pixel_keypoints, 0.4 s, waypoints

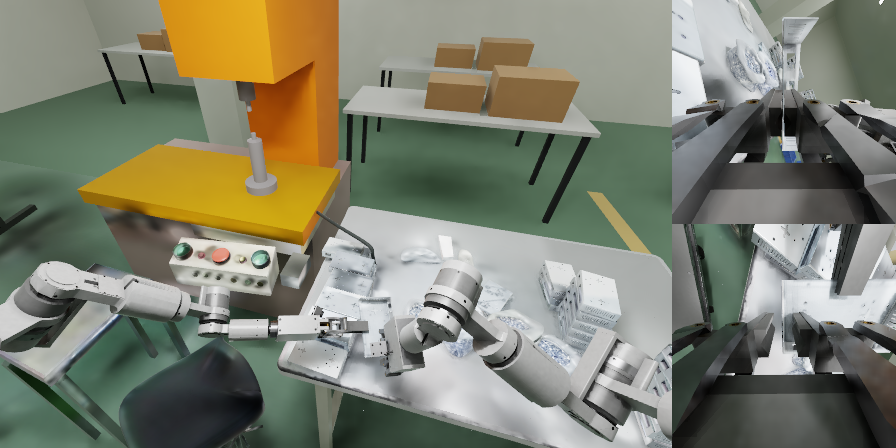R 113 303 743, -8 48 88, -8 -88 47, 21. L 61 253 786, 97 5 23, 22 -48 -85, 2. Base. Camera 828, 0 -79 -61

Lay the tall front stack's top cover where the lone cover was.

R574680463557706468556671473 L477655500526652504524655496 B500500501
